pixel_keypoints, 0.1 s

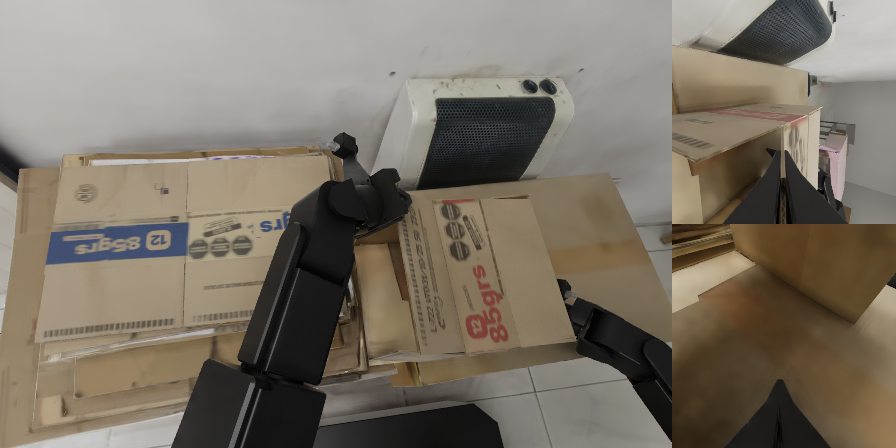R 330 137 736, -72 -31 62, 62 -70 36, 0. L 104 -37 571, 70 -13 70, 63 -36 -69, 2. Camera 733, 11 -39 -92

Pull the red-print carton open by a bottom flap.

R734646494663608491668597492 L516477500573461503564467497
